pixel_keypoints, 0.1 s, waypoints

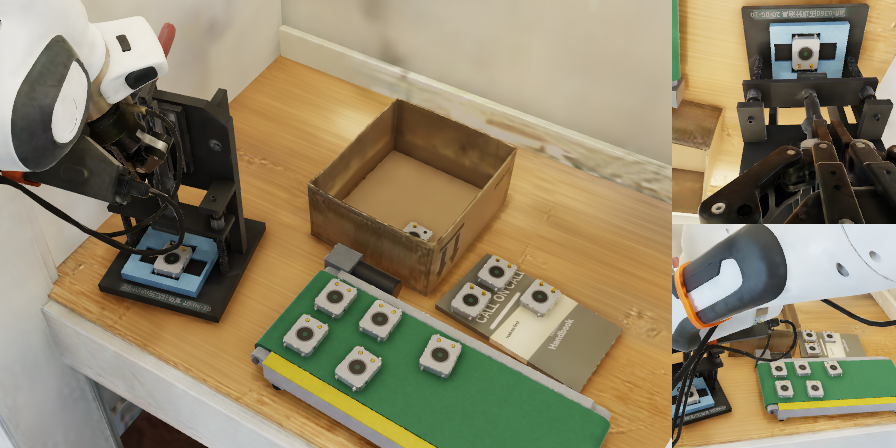R -228 -62 955, 11 41 91, -95 -24 22, 8. Camera 899, 0 -67 -74

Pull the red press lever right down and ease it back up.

R255223440308330446281321447
